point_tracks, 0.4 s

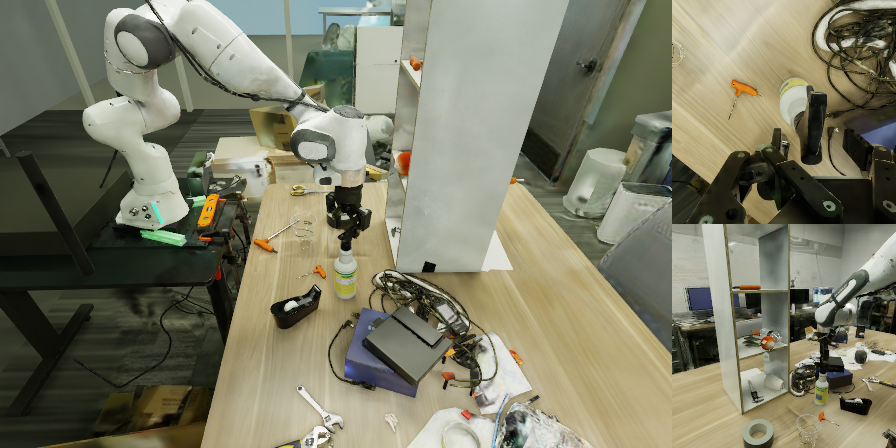R 31 18 1027, 0 78 62, 75 41 -52, 60. Camera 872, 0 -80 -59
0: (348.0, 194.9, 0.953)
1: (336.4, 224.6, 1.048)
2: (358.1, 236.5, 1.007)

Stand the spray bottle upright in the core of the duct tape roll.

0: (348.5, 203.2, 0.970)
1: (337.0, 232.6, 1.063)
2: (358.5, 244.5, 1.019)
